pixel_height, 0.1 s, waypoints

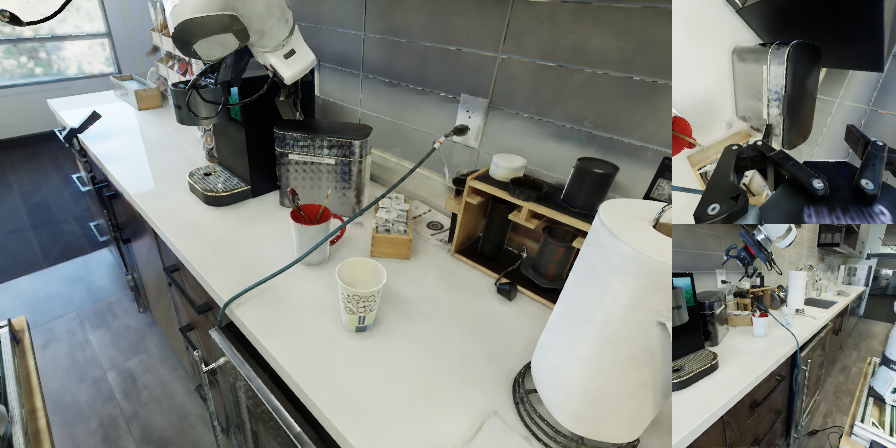R -67 230 850, 19 72 67, 15 -70 70, 88. Camera 548, 1 54 84, 100 -2 0

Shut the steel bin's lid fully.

R305098320500502503499
